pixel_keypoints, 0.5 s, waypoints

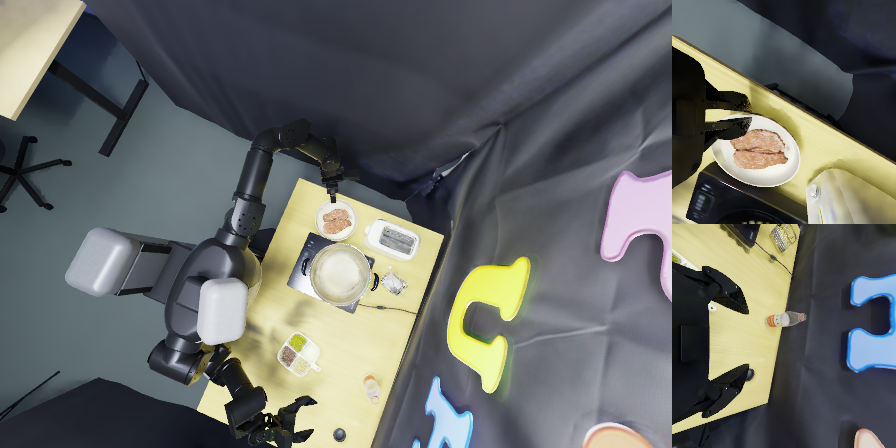R -74 749 1109, 79 22 57, -14 97 -18, 92. L -15 -118 1451, 5 49 87, 13 86 -49, 8. Camera 1446, 0 -15 -99

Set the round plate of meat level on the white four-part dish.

L496443479498466483497463478
